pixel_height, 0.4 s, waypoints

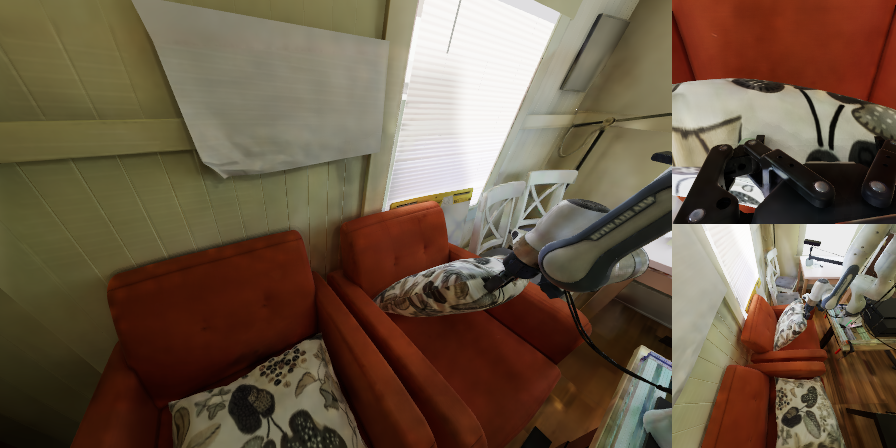R 517 517 470, -8 98 18, -90 0 -44, 88. Camera 548, 2 52 86, 100 -3 0

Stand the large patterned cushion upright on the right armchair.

R475274058505496503501
